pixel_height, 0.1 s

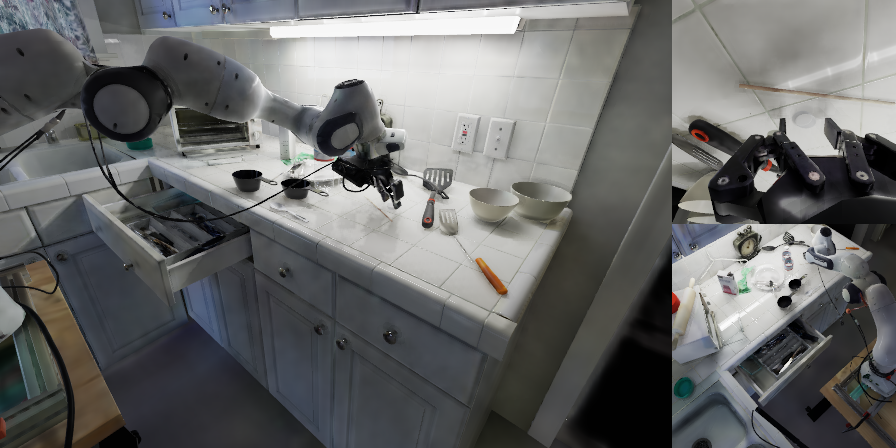R 161 370 848, 39 90 20, -46 1 89, 48. Camera 605, 1 46 89, 100 -1 0

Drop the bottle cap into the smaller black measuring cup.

R393203229500500499501
